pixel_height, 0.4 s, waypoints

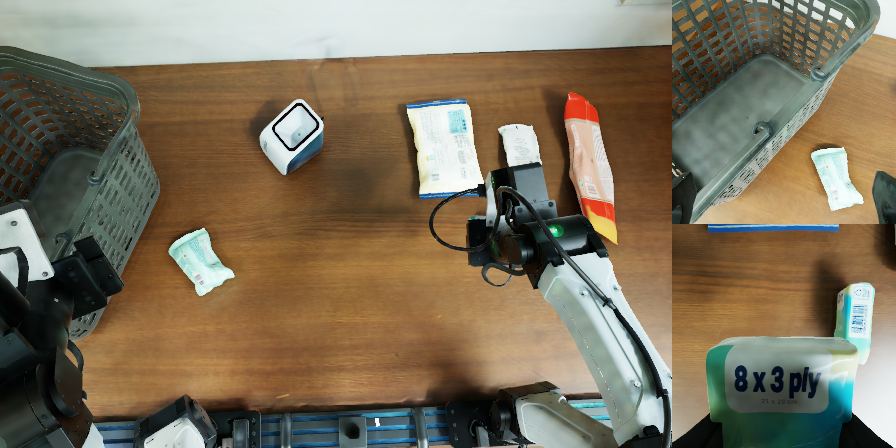R 243 768 268, 0 94 35, 100 -2 4, 44. L -317 544 170, -32 62 71, 91 0 41, 89. Camera 919, 0 93 36, 100 0 0

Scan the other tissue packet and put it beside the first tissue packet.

R536286084487515496456 L053258375500500500501
